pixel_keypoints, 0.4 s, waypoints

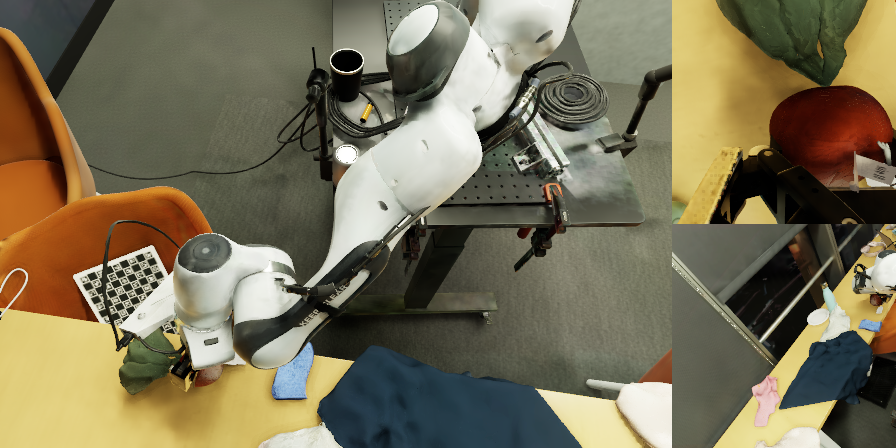R -256 270 820, -24 68 70, 37 -60 71, 71. Camera 899, -1 -46 -89

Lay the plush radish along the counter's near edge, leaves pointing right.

R365662505357733514370698483
